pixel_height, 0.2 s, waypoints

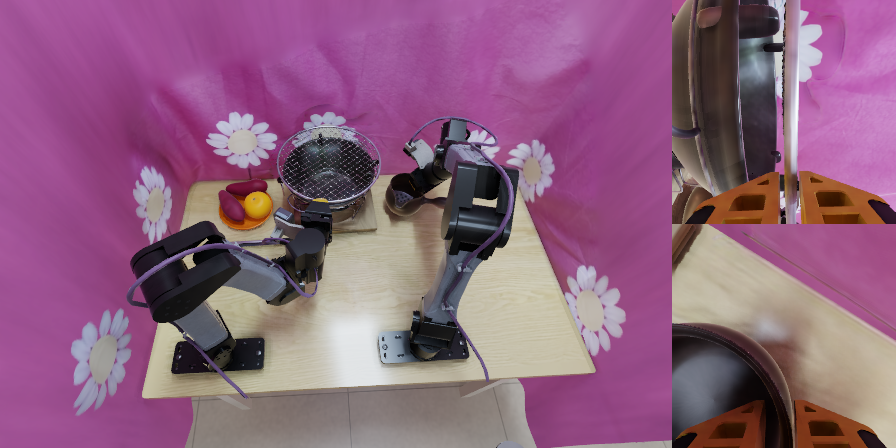R 238 765 645, -21 87 45, 83 -9 56, 10. L -28 671 493, 11 4 99, 1 -100 4, 5. Camera 848, 1 84 55, 100 -1 0

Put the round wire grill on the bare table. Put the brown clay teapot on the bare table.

R419176105506497502490 L321204176500500500495
